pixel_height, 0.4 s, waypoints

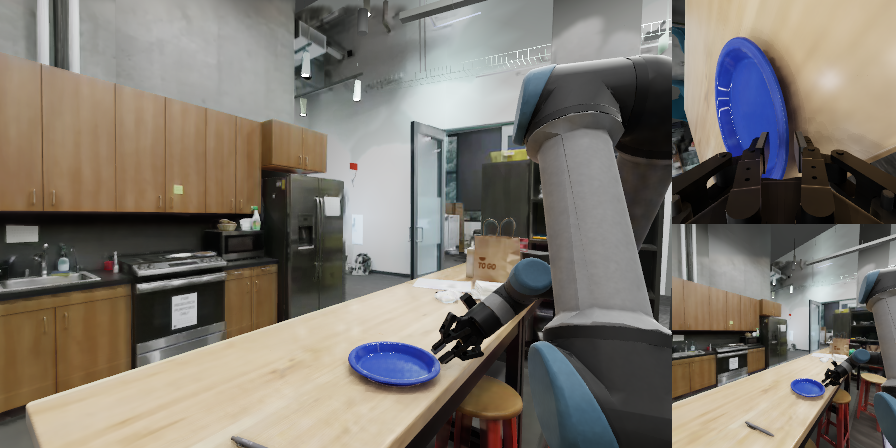R 270 346 793, -79 62 -6, 61 79 4, 24. Camera 386, 0 4 100, 100 -2 0

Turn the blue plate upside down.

R433357029500500500501
